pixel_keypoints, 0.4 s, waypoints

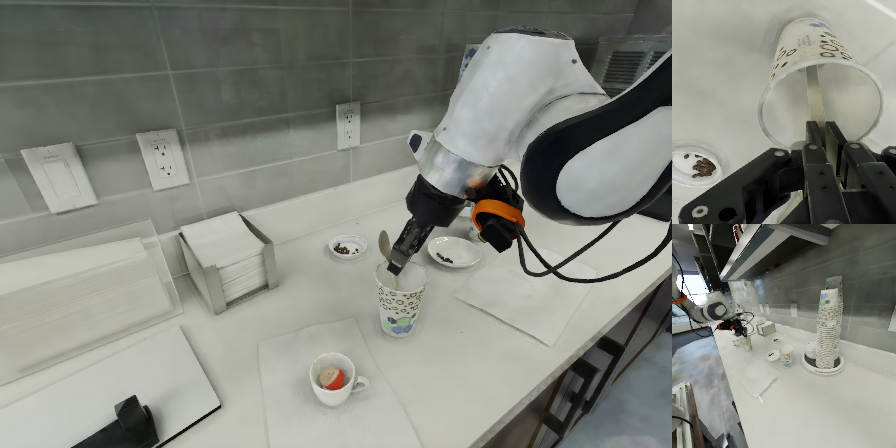R 99 67 529, -27 74 62, -52 43 -74, 10. Camera 447, -3 -88 -48

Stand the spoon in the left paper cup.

R593494519563570509558580523
